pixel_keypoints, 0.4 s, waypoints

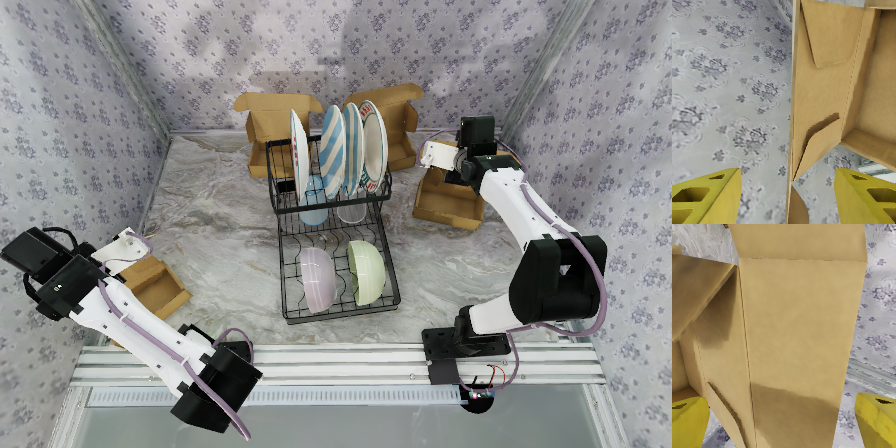R 315 -171 851, 18 -30 94, 13 -94 -33, 72. L -477 90 666, -48 -1 88, 55 77 31, 44. Camera 852, -1 -50 -86

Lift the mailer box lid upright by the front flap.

R632411489619431492629372490 L250582479277589486248552485
